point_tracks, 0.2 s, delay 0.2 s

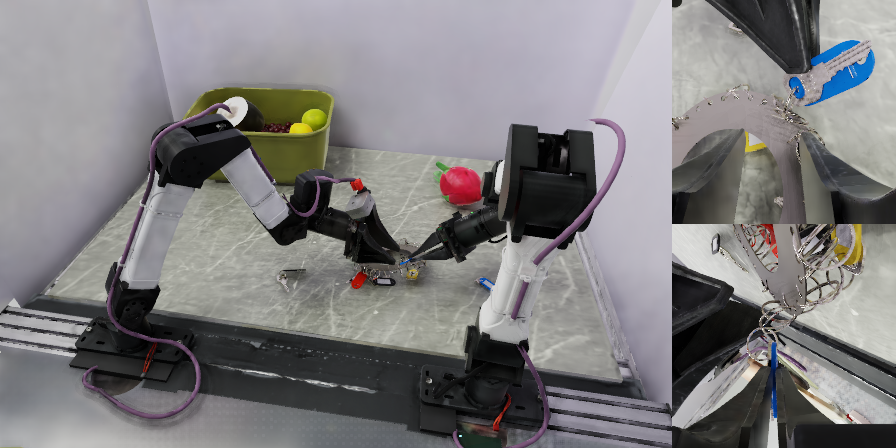R 158 62 903, -71 39 59, 43 90 -9, 4. L 112 56 930, 95 28 -16, -31 72 -62, 31. Camera 705, 0 -78 -62
0: (470.6, 232.0, 0.833)
1: (414.0, 250.1, 0.904)
2: (419.4, 261.0, 0.902)
10: (335.1, 234.8, 0.949)
11: (388.5, 261.4, 0.914)
12: (394.6, 242.2, 0.946)

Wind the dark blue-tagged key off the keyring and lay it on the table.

0: (470.6, 232.0, 0.833)
1: (414.4, 250.9, 0.904)
2: (419.0, 260.2, 0.903)
10: (341.1, 234.4, 0.965)
11: (388.4, 265.8, 0.913)
12: (398.8, 247.9, 0.942)
